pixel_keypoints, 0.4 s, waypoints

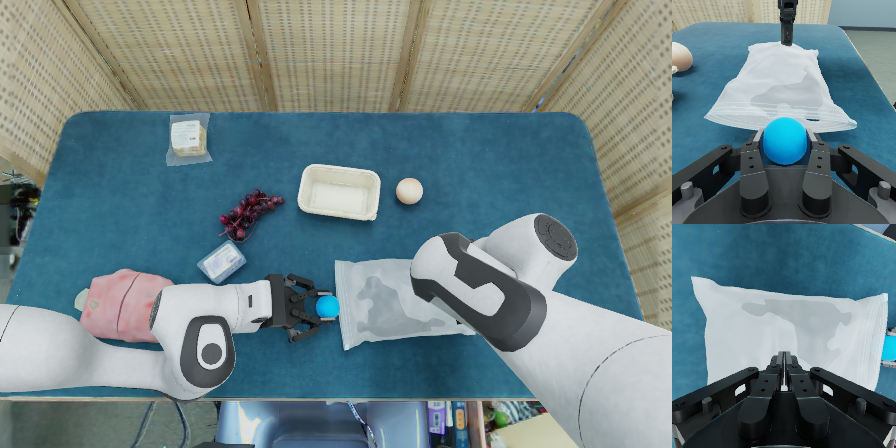R 189 139 784, -28 38 88, -94 5 -33, 1. L -23 175 814, 84 10 54, 13 92 -37, 41. Camera 860, 1 -37 -93

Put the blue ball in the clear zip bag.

R621579525592602520586603523 L455622521508626519506611500
